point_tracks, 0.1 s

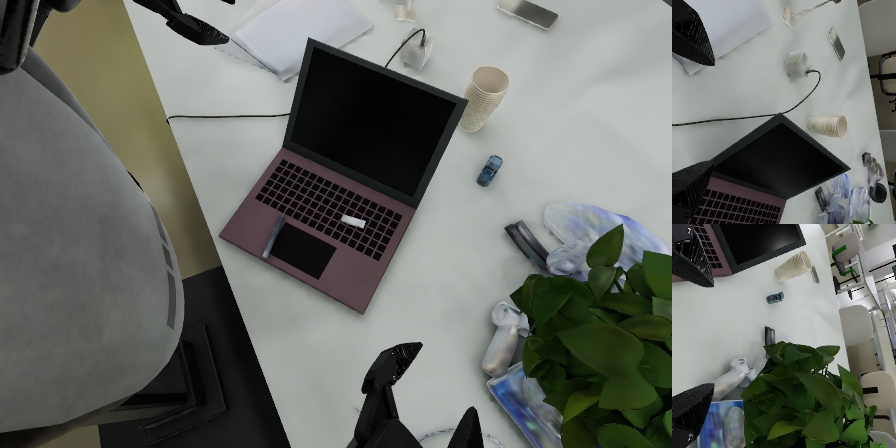R 138 181 466, 59 -41 69, 63 77 -8, 92. L -181 -361 684, 81 24 54, 0 92 -40, 92. Camera 706, 0 -40 -92
0: (402.0, 453.0, 0.383)
1: (418.3, 335.3, 0.470)
2: (478.6, 408.8, 0.461)
10: (165.5, -15.0, 0.620)
11: (232.0, 46.2, 0.662)
12: (238.7, 2.1, 0.707)

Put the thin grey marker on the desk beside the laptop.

0: (394.0, 376.1, 0.419)
1: (401.4, 273.7, 0.500)
2: (459.3, 334.6, 0.504)
